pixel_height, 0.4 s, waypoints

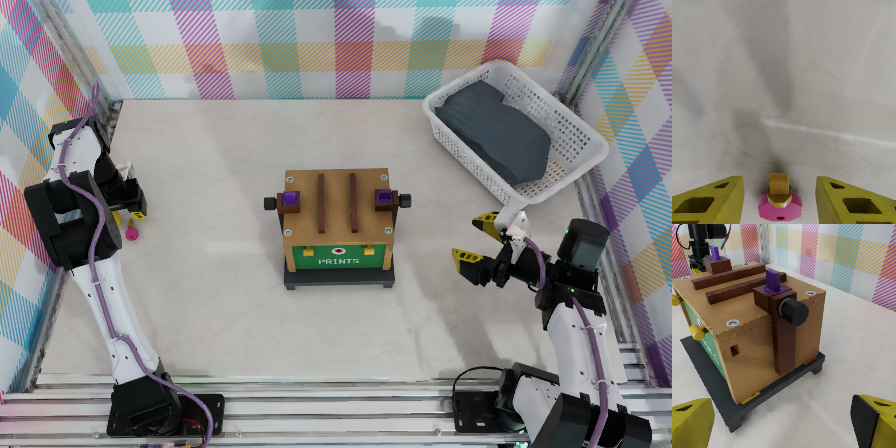R 219 774 417, -79 21 58, 59 0 80, 68. L -462 944 565, 4 99 -12, 98 -1 22, 36. Camera 967, -1 87 50, 100 1 0

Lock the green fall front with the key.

R468239193500500500501 L129219019499500500499
